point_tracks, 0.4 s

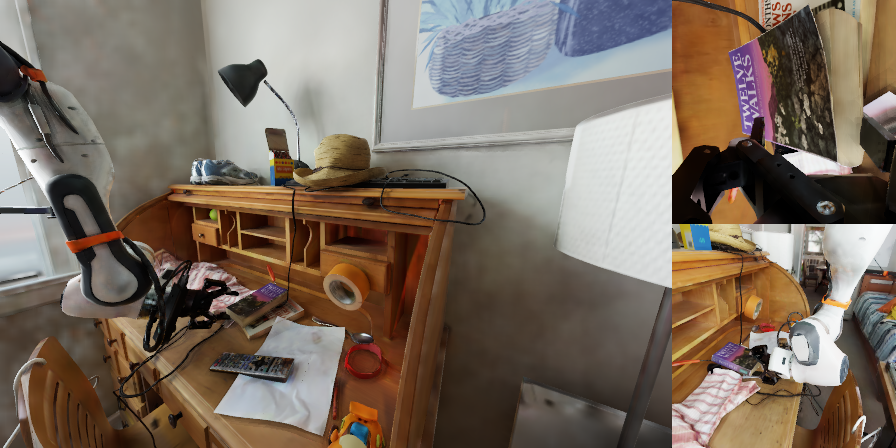R -324 254 669, 73 30 62, -33 94 -6, 72. Camera 435, 1 -98 -19
0: (187.9, 302.6, 0.596)
1: (237.6, 291.1, 0.672)
2: (227.0, 319.7, 0.666)

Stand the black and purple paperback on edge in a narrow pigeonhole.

0: (196.1, 303.8, 0.607)
1: (244.1, 293.4, 0.684)
2: (233.1, 321.3, 0.677)
